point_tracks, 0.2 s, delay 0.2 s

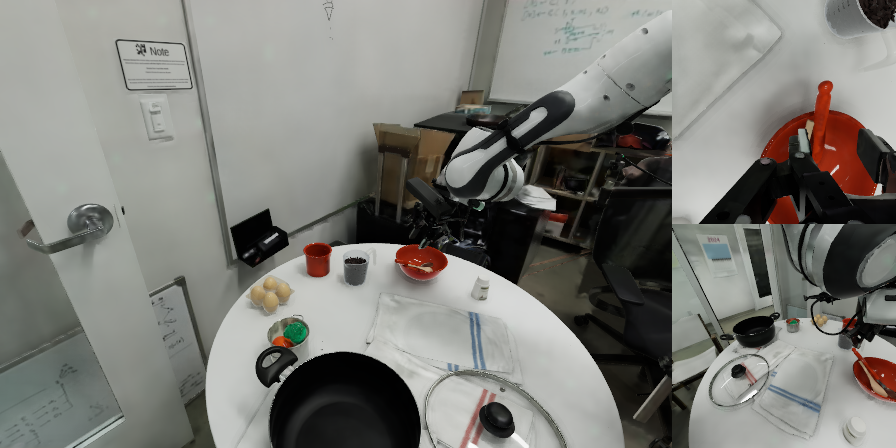R 234 47 926, -34 76 55, -44 -64 62, 41. Camera 617, 1 -89 -45
0: (439.7, 207.1, 0.861)
1: (424.6, 247.8, 0.907)
2: (411.7, 233.4, 0.945)

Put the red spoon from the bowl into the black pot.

0: (439.3, 207.4, 0.864)
1: (424.4, 248.0, 0.911)
2: (411.6, 233.5, 0.949)
